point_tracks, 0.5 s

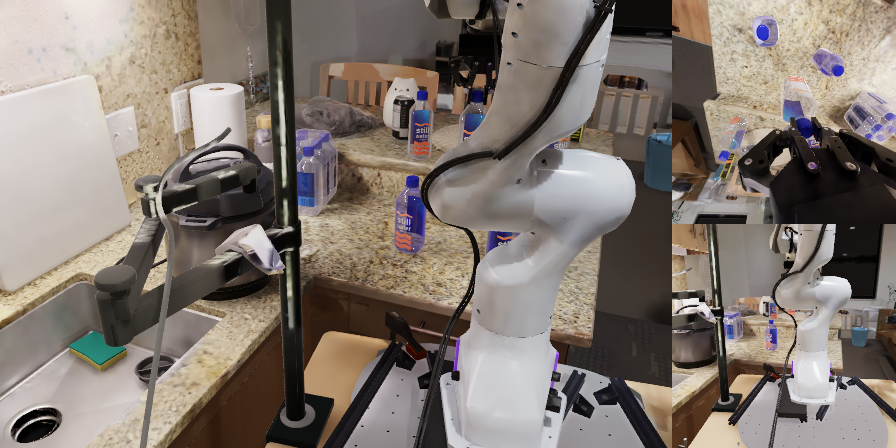R 301 -270 1288, 5 72 69, -99 -5 13, 29. Camera 823, 0 -90 -43
0: (483.9, 45.3, 1.205)
1: (488.9, 97.7, 1.285)
2: (465.6, 97.1, 1.291)

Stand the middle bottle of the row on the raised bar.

0: (468.2, 41.2, 1.368)
1: (467.4, 88.3, 1.448)
2: (458.8, 88.1, 1.450)
